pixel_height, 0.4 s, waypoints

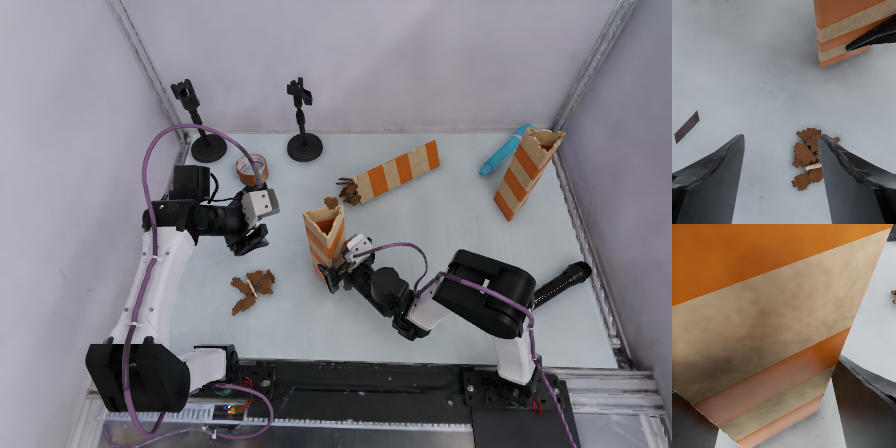R -42 869 458, -66 4 75, 75 -1 66, 73. L -190 747 460, 66 65 37, 32 20 -92, 53. Camera 963, -4 85 53, 100 4 0

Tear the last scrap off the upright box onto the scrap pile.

R336259083497500495494 L283198316475511489501
